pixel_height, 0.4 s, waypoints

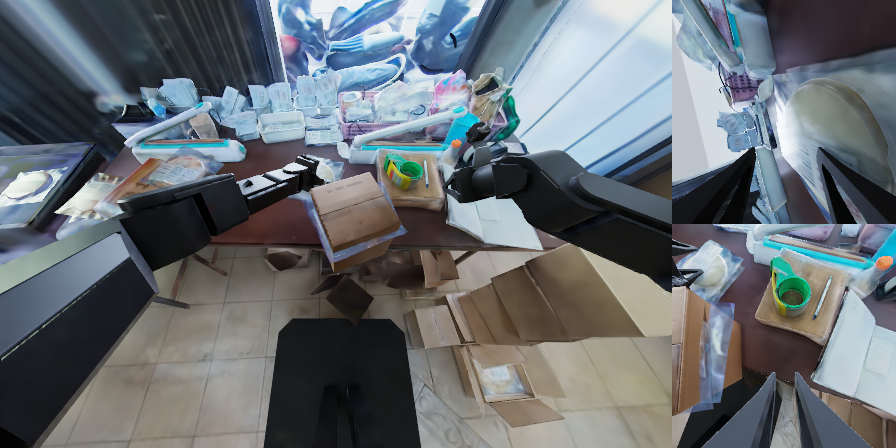R 267 357 306, -15 82 55, 97 0 26, 19. L -77 529 534, 38 50 78, -22 87 -45, 61. Base. Camera 596, 0 87 50, 100 0 0

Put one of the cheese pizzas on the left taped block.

R451187239500500500501 L315171061500500500501 B500500500
